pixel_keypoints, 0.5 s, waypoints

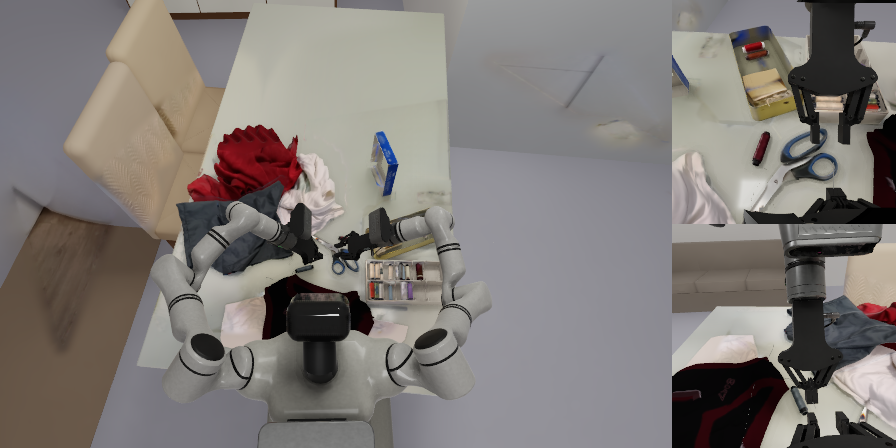R 9 79 1208, -81 27 52, 1 -88 47, 24. L -52 100 1236, 58 38 72, 1 88 -47, 1. Camera 1221, 0 -47 -88

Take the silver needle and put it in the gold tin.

R524530517491553517491537513 L458528500483551502483545498
